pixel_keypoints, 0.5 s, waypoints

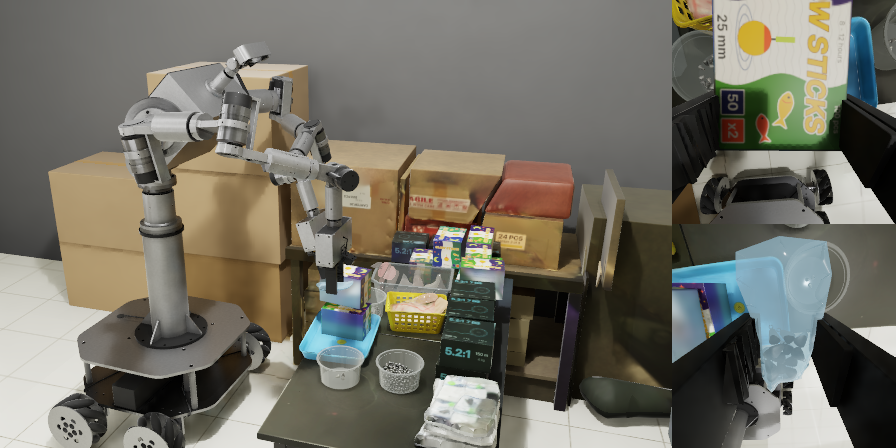R -3 155 1632, 1 94 34, -35 32 -88, 35. L -13 127 1830, 30 94 19, -43 31 -85, 71. Camera 938, 0 -94 -34

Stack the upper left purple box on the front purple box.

R502518525506577522499587527 L483515502489581504501565499
